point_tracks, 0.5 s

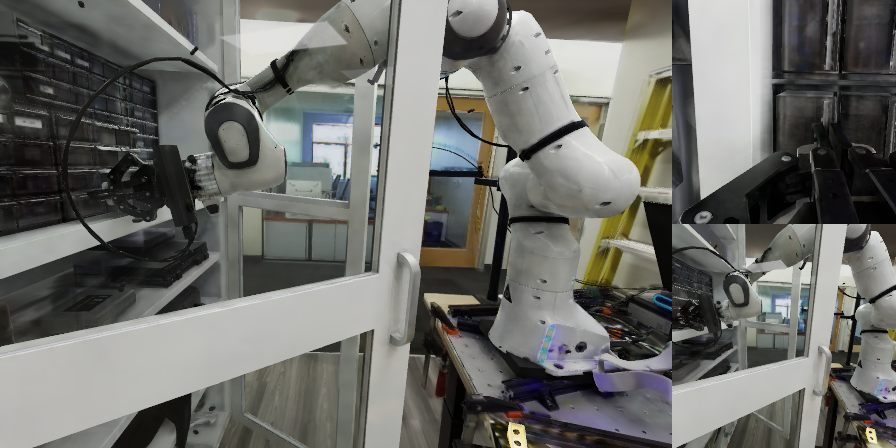R -436 -52 551, -97 20 -14, -17 -97 -20, 7. Camera 126, 5 -98 -20
0: (167.0, 183.7, 0.568)
1: (100.7, 202.9, 0.554)
2: (95.8, 188.3, 0.548)

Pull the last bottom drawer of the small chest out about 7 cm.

0: (189.1, 186.4, 0.570)
1: (122.9, 203.1, 0.555)
2: (119.6, 192.4, 0.551)
